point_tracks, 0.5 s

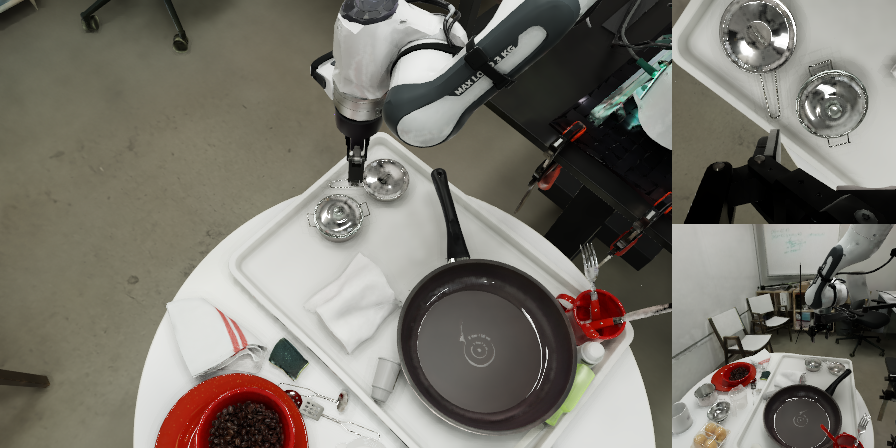R 34 -108 983, -1 47 88, -5 88 -47, 88. Camera 1025, 0 -45 -89
0: (358.3, 119.5, 0.877)
1: (356.4, 138.1, 1.008)
2: (354.1, 188.9, 0.957)

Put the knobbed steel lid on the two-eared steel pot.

0: (357.4, 117.8, 0.876)
1: (356.1, 134.9, 1.008)
2: (354.3, 186.6, 0.959)
